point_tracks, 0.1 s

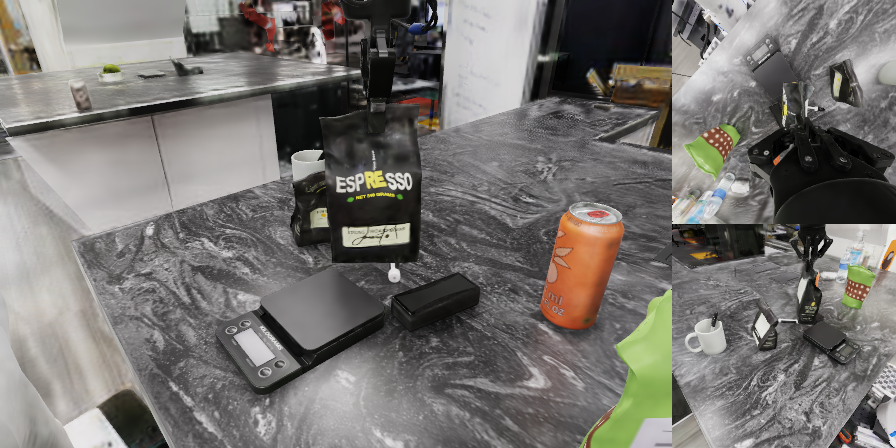R 50 -130 537, 2 91 41, -2 -41 91, 12. Camera 388, -3 -88 -47
0: (377.0, 14.3, 0.487)
1: (376.7, 122.9, 0.522)
2: (374.0, 118.1, 0.551)

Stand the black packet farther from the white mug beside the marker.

0: (413.5, 11.7, 0.521)
1: (411.4, 113.1, 0.562)
2: (407.7, 110.5, 0.580)
